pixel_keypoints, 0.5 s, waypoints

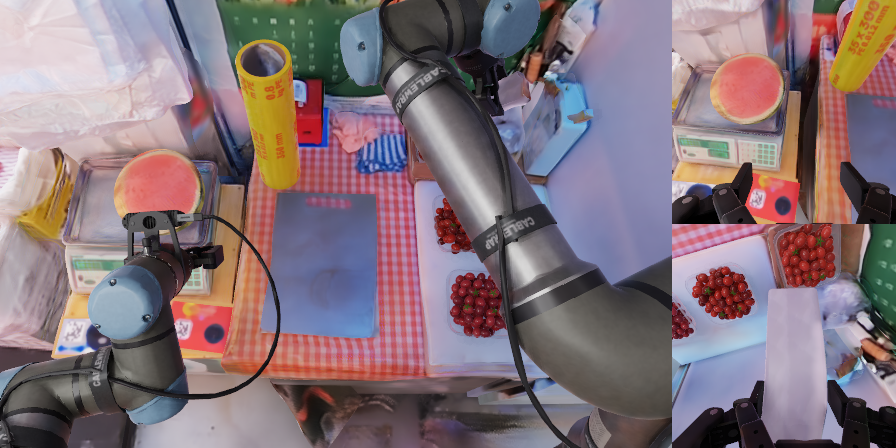R 285 -225 825, 53 35 77, 21 -94 28, 65. L -267 46 840, -7 -17 98, 100 -8 6, 84. Camera 1147, 3 -43 -90

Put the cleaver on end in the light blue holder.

R701162498742231469737203464 L332564500382535500319542500
